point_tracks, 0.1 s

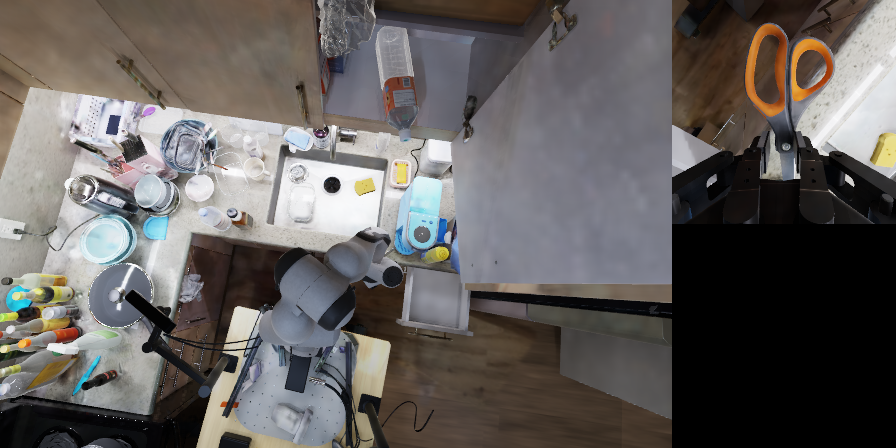R 173 165 1418, -3 -2 100, -51 -86 -3, 22. Camera 1532, 0 -17 -99
0: (382.0, 267.4, 1.299)
1: (379.7, 267.5, 1.419)
2: (374.7, 259.0, 1.418)

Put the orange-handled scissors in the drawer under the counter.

0: (387.8, 278.9, 1.285)
1: (381.8, 273.7, 1.405)
2: (379.3, 269.7, 1.403)
